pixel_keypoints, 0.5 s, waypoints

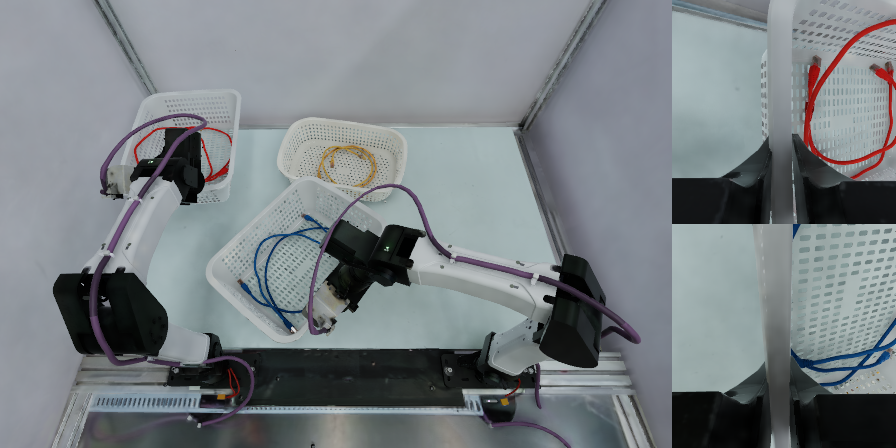R 13 124 763, -41 46 79, -73 -68 2, 9. L -379 -73 814, -70 4 71, -5 -100 1, 13. Camera 854, -2 -51 -86

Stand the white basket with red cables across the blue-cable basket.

R519565561498596556491587555 L358443500336446500337459500
